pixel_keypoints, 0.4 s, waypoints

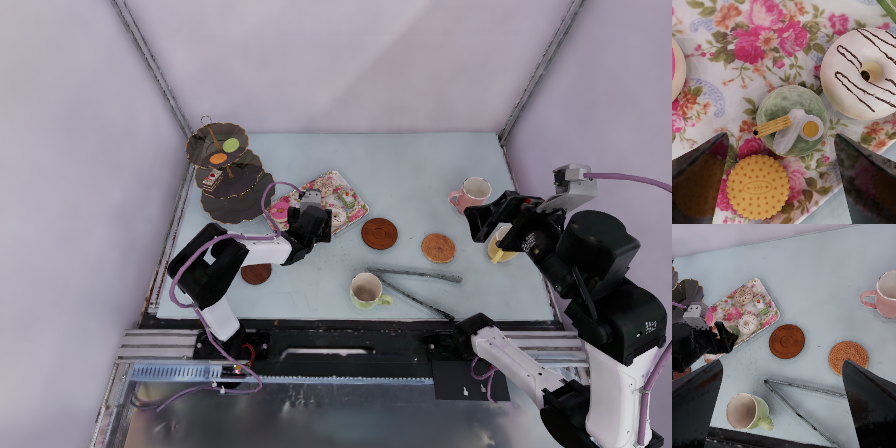R 281 -22 613, -19 -68 71, 95 5 30, 84. L -74 8 1060, 7 -41 91, 100 7 -4, 75. Camera 951, -2 -51 -86

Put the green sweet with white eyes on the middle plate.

R695557500 L474528516497505514463501516
